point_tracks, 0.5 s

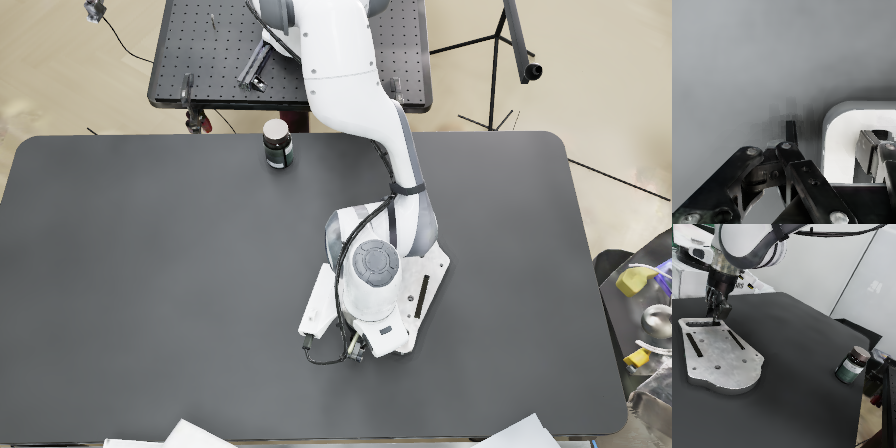R 49 230 1109, -3 51 86, 31 -81 50, 45. Camera 1109, 0 -45 -89
0: (365.5, 318.4, 1.006)
1: (356.2, 356.2, 1.092)
2: (365.6, 325.9, 1.125)

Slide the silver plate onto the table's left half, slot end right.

0: (337.9, 293.8, 1.020)
1: (328.8, 328.4, 1.113)
2: (345.3, 301.6, 1.139)
